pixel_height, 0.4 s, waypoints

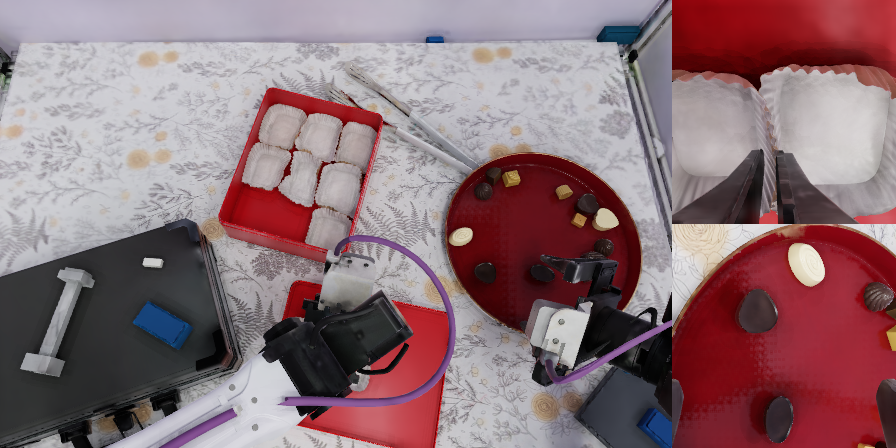R 259 621 133, -64 57 52, 20 -53 83, 88. L -4 710 73, 7 93 36, 98 1 -21, 5. Camera 755, 1 94 34, 100 -1 0

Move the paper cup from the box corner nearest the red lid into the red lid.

R537295134 L329350056500500500517
